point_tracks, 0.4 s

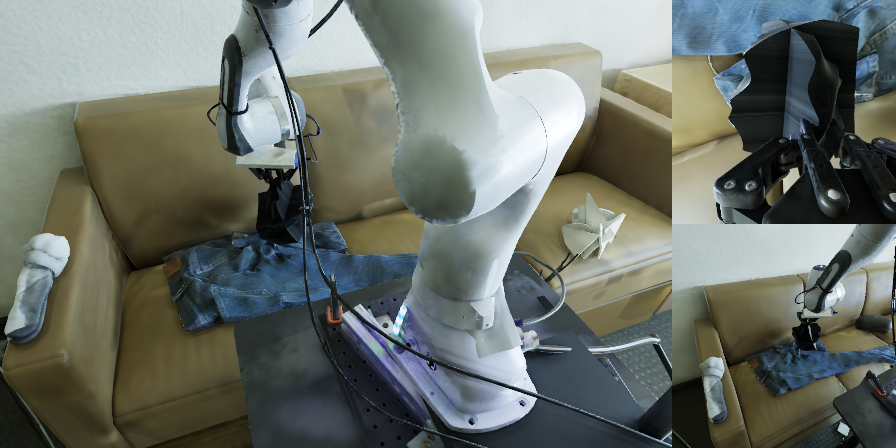R -159 -102 1135, 1 67 75, -100 -5 5, 22. Camera 918, 0 -76 -65
0: (271.0, 150.4, 1.045)
1: (284.2, 186.3, 1.134)
2: (268.9, 185.7, 1.136)

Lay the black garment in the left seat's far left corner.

0: (268.6, 140.5, 1.016)
1: (278.5, 178.0, 1.105)
2: (270.9, 177.7, 1.106)
